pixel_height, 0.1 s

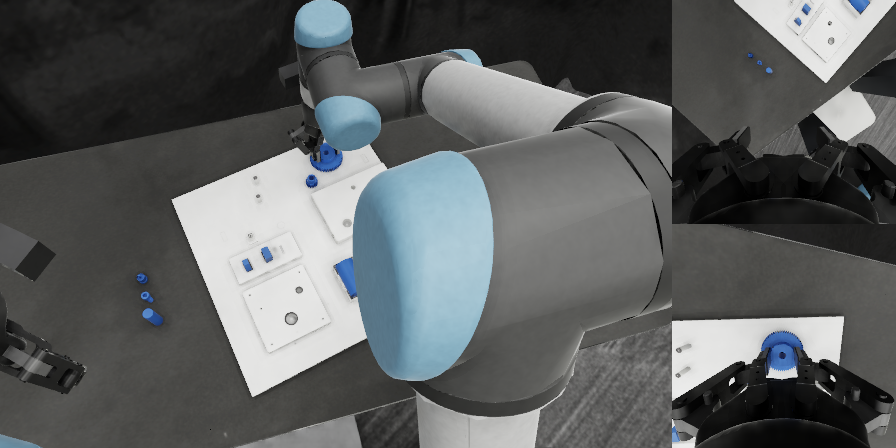R -15 736 504, 0 100 0, 89 0 45, 31. L -291 475 83, 0 100 -2, 91 -1 -42, 85. Camera 774, 0 90 43, 100 0 0

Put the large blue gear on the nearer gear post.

R326149040500500500469 L038355299500500500499
